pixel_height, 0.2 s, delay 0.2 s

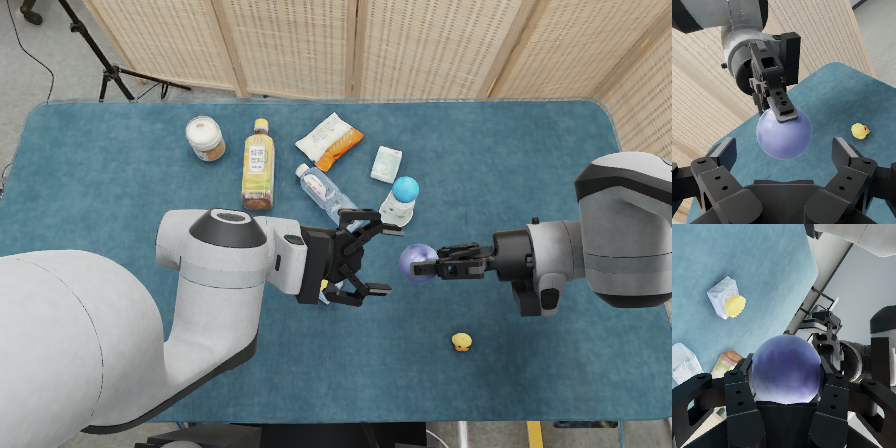R 143 639 188, -95 32 -1, -27 -83 -49, 50. L 94 625 189, 95 32 1, -18 55 -81, 84. Camera 842, 1 93 37, 100 -1 0

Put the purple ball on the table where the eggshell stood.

R422264202500500500460 L409262209500499499492
